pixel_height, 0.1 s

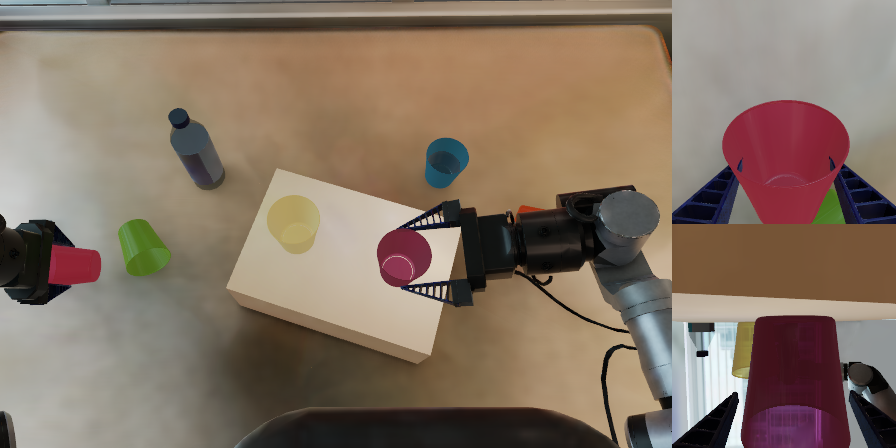R 103 666 217, -94 34 -1, 2 2 -100, 87. L -476 803 247, 2 98 21, -1 -21 98, 70. Camera 850, 0 93 38, 100 0 0

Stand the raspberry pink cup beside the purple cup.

R413256195500500500501 L062263060500500500459
